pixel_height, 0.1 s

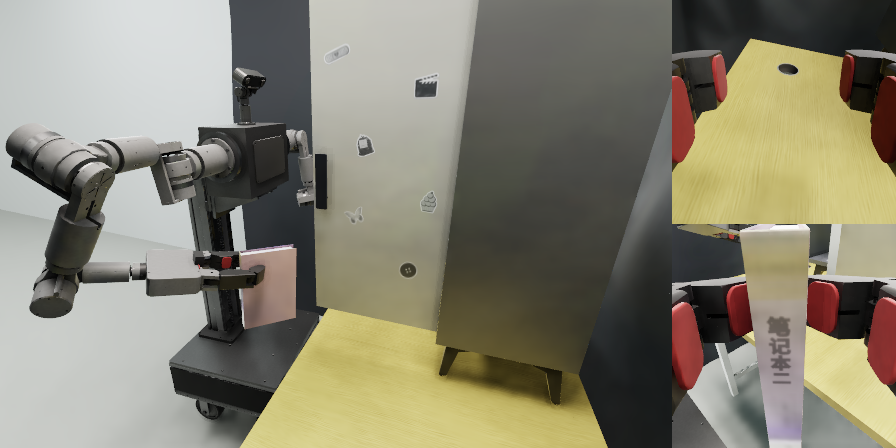R -220 446 844, 85 22 47, 48 2 -88, 15. L 395 516 1322, 89 34 -30, -28 -12 -95, 106. Base. Head 0 34. Camera 707, 0 34 94, 100 0 0

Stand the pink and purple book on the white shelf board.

R271256277500483501491 L427231191500500500500 B500500501 E500499
